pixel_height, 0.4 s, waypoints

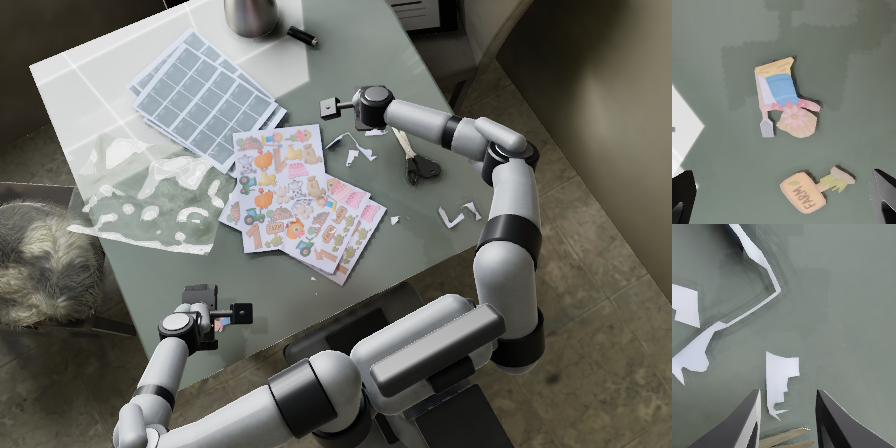R 76 1342 575, 0 100 1, -6 -1 100, 27. L -275 1335 118, 0 100 1, 5 1 -100, 86. Camera 1391, 0 97 24, 100 0 0

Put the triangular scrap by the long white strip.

R370122054499501499499 L207320056500500500501
